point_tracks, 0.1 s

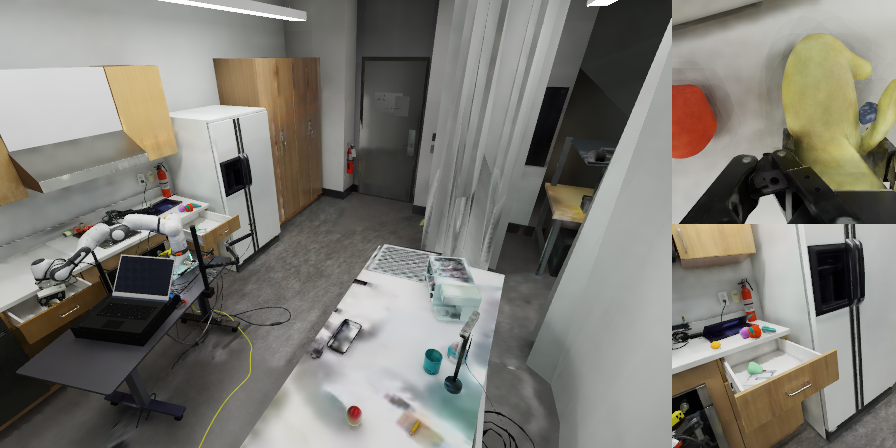R -1857 545 2082, -5 91 42, -65 29 -71, 56. Camera 1543, 0 -88 -48
0: (49.6, 291.5, 2.032)
1: (62.8, 303.7, 2.109)
2: (48.0, 309.1, 2.055)

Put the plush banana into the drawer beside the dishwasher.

0: (49.4, 291.5, 2.030)
1: (58.9, 305.0, 2.093)
2: (51.6, 307.6, 2.067)
